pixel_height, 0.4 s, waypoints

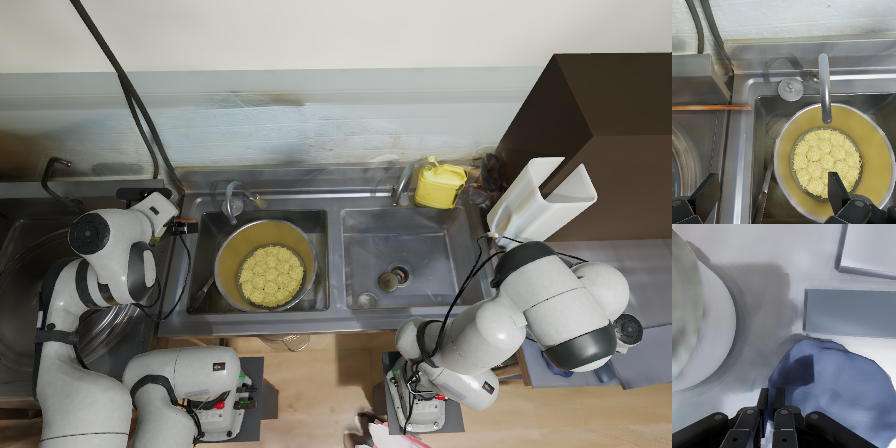R 737 1165 244, 18 96 20, 37 12 -92, 9. L -411 847 440, -2 87 50, 100 1 2, 89. Camera 1236, 1 88 47, 100 -1 0

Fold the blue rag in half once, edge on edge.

R563330067499500500491
